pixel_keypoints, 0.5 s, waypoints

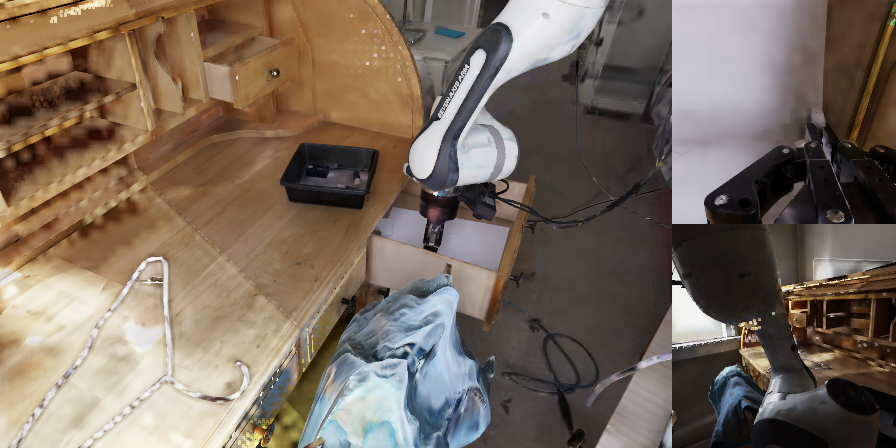R 189 81 987, -7 88 48, -26 45 -85, 8. Camera 525, 0 -80 -60

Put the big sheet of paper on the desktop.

R604345425624434396626438399
